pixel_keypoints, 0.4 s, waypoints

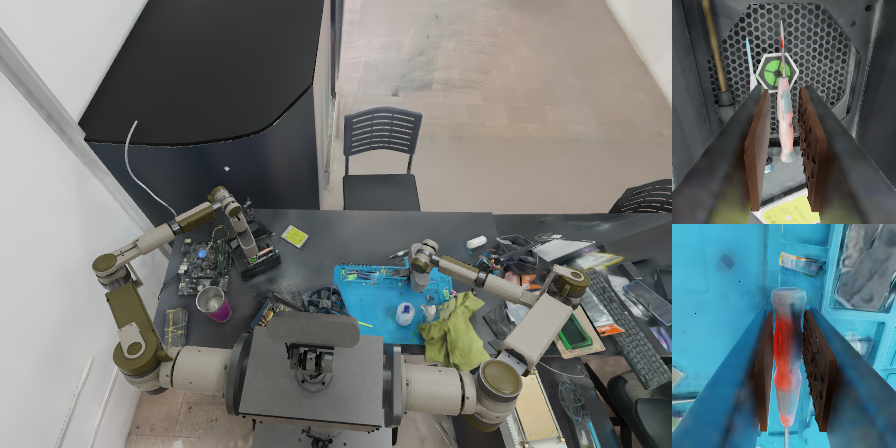R 286 217 1425, -2 50 87, -2 -87 49, 14. L -328 96 1436, -2 47 88, -45 -79 41, 14. Camera 1373, 1 -51 -86

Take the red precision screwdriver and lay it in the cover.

R571562464557576474554569464 L422511448429523455428532459
